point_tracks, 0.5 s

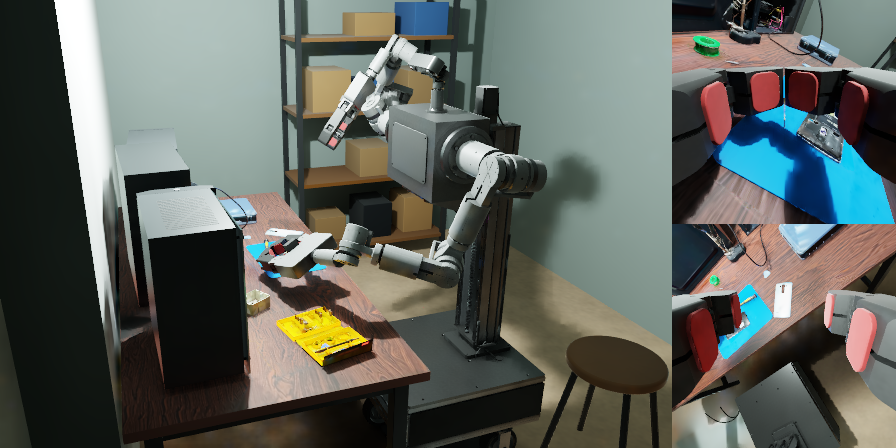R -31 -314 2350, -54 83 11, 22 1 97, 106. L -223 90 2058, -57 -2 82, 71 -51 48, 1. Camera 852, 0 -94 -34
0: (344.8, 116.0, 2.337)
1: (323.9, 140.1, 2.289)
2: (331.6, 144.8, 2.412)
10: (287.9, 253.1, 1.960)
11: (272.3, 249.1, 2.063)
12: (267.5, 252.5, 2.053)

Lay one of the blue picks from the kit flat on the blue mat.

10: (288.1, 250.2, 1.985)
11: (272.9, 246.8, 2.089)
12: (268.3, 249.8, 2.079)
